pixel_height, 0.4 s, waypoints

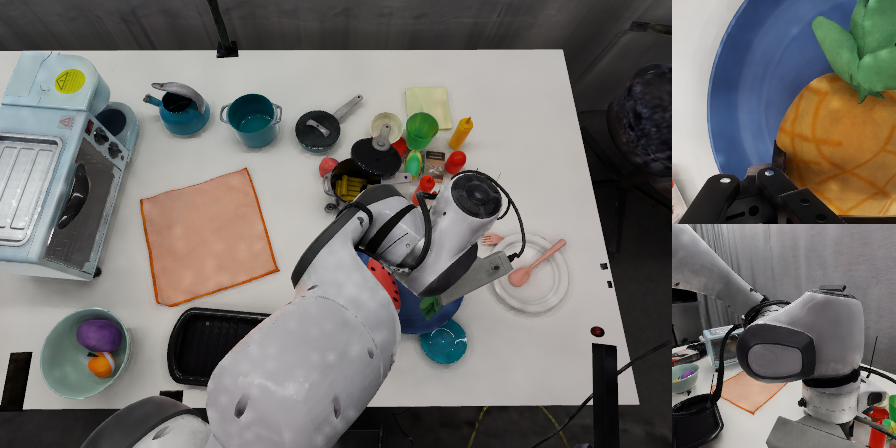R 187 811 188, 1 100 -3, -90 0 -43, 70. Camera 882, 0 95 32, 100 0 0

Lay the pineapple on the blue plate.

R422260055504499501460
